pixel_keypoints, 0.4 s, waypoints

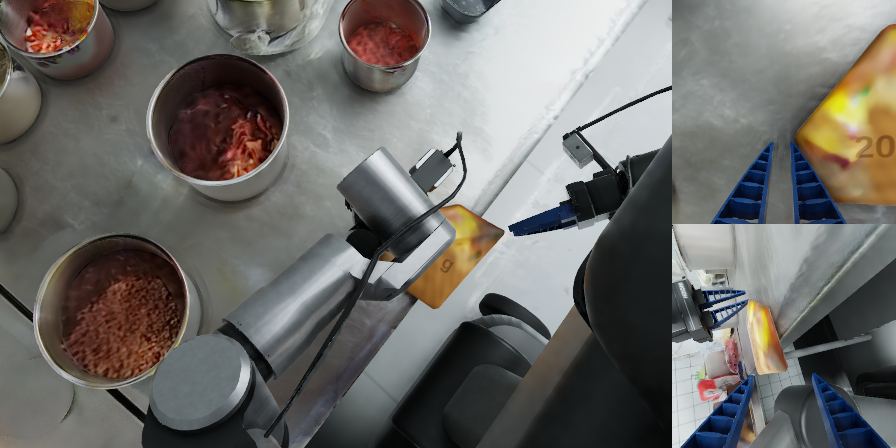R 277 9 854, -89 31 34, 39 13 91, 57. L 60 -8 858, 0 -2 100, 72 69 1, 16. Camera 847, 0 -25 -97

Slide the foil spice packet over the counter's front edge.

R765470500680504503685513498 L546494501547505501533483501
